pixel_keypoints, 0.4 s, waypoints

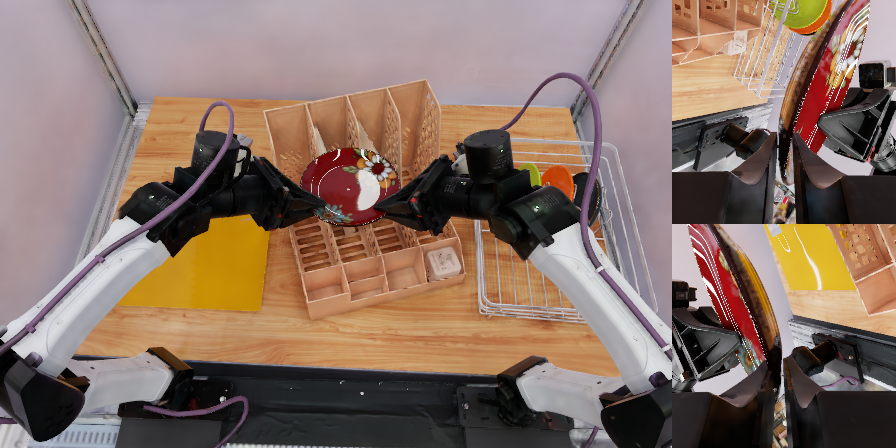R 78 -29 770, -69 -13 71, 43 72 54, 7. L -35 -31 776, 72 -13 68, 41 -72 -56, 7. Camera 953, -2 -52 -85

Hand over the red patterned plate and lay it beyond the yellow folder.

R615486500542450488557494512 L415483500480463503476477497
